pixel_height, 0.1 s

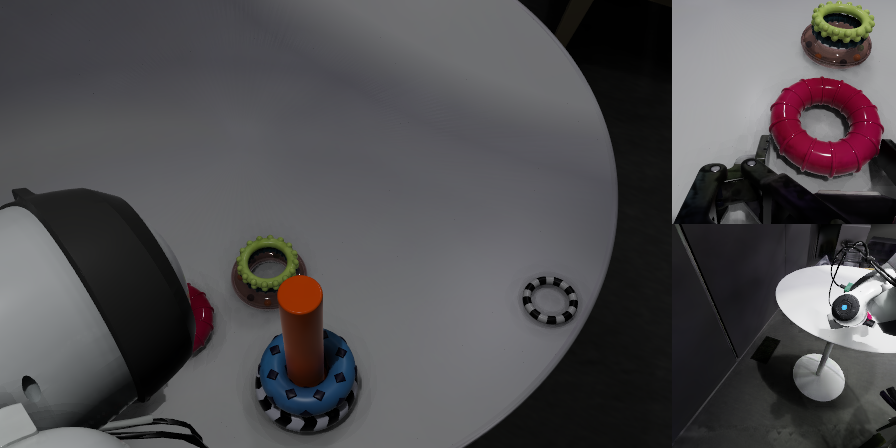R -198 936 528, 62 57 53, 65 -1 -76, 88. Camera 950, 0 81 58, 100 0 0

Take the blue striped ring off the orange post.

R123346030500500500501
